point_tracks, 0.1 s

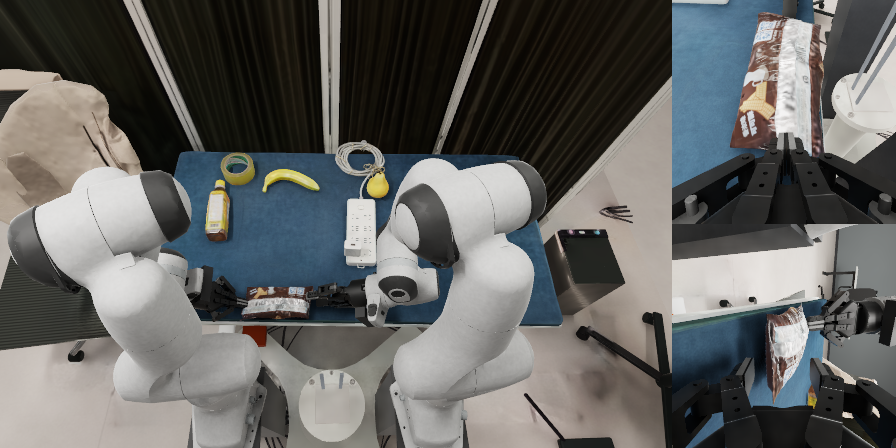R -52 205 1113, -91 18 37, -41 -46 -79, 50. L -265 221 1134, 72 31 61, 5 86 -50, 1. Camera 1118, 1 -50 -87
0: (357.8, 293.8, 1.069)
1: (322.5, 303.0, 1.141)
2: (311.0, 294.9, 1.086)
10: (200.5, 294.3, 1.060)
11: (240.3, 307.0, 1.128)
12: (240.8, 299.6, 1.139)

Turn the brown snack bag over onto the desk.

0: (345.8, 294.4, 1.072)
1: (311.6, 303.6, 1.145)
2: (299.4, 295.5, 1.090)
10: (201.2, 296.5, 1.069)
11: (239.7, 309.9, 1.139)
12: (240.3, 303.0, 1.149)
